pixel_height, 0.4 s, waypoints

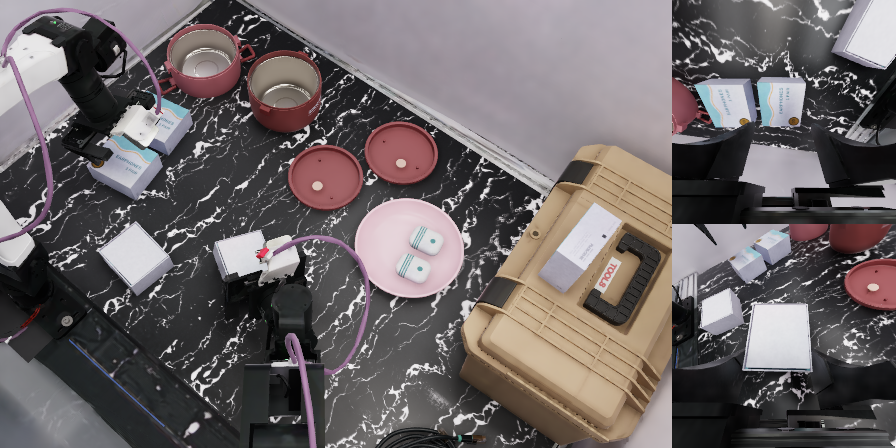R -116 1070 445, -46 27 85, 89 20 41, 83. L -370 1017 681, 26 95 -15, -47 -1 -88, 91. Camera 1131, 3 89 45, 100 -3 0

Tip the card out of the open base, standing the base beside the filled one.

R237255094510495511494 L114141114500500500501
